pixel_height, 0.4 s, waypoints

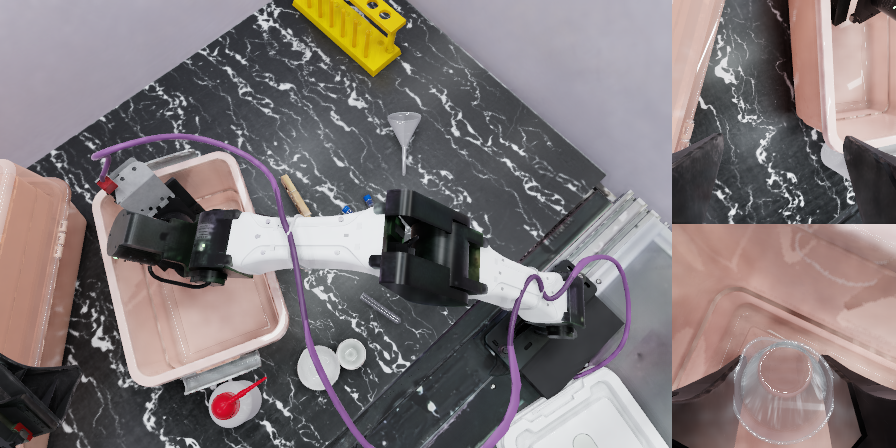R -260 722 223, -54 65 54, 70 -1 71, 54. L -339 564 -11, 6 68 73, 90 -35 26, 91. Camera 776, 0 95 30, 100 -1 0

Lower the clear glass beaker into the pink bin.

R174228054500500499489 L037382211
